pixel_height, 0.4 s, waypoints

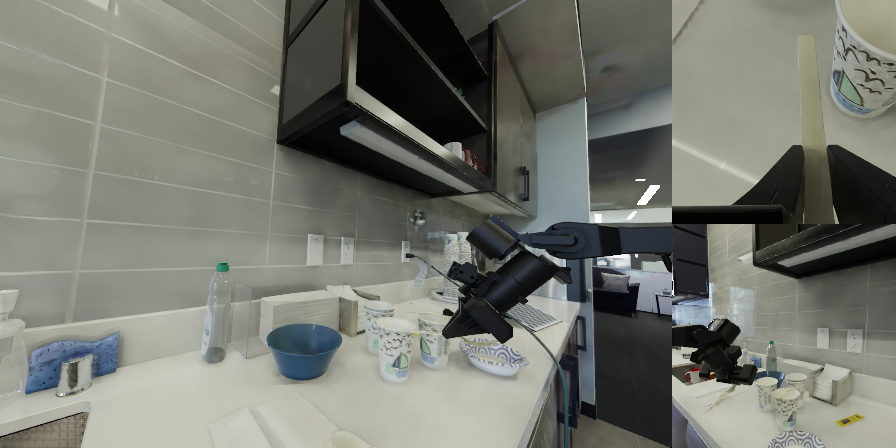R 220 155 445, -63 73 28, 40 0 91, 7. Camera 294, 0 -8 100, 100 -6 0

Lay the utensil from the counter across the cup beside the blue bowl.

R416310159499507498493
